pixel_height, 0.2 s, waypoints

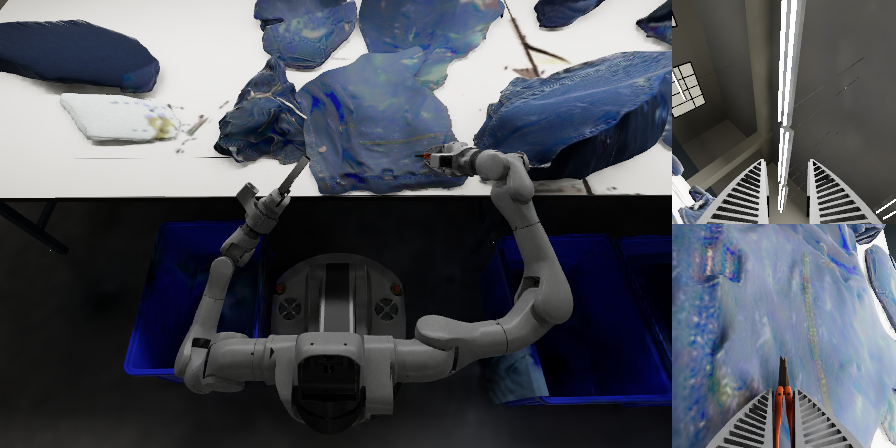R 278 947 813, -35 65 67, 2 -71 70, 17. L -110 803 677, 64 -57 52, -4 -70 -72, 39. Camera 990, -2 86 51, 100 3 0

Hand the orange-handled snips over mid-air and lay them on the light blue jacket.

R428155046500500500515 L304162187500500500501
